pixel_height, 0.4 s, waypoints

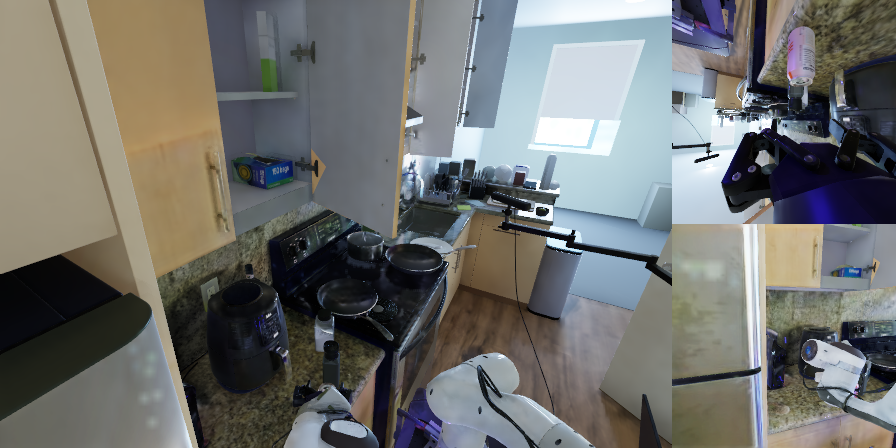R -28 768 646, 10 43 90, -99 2 10, 88. Camera 986, 0 40 92, 100 0 0

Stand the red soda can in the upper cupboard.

R324402165494498503499
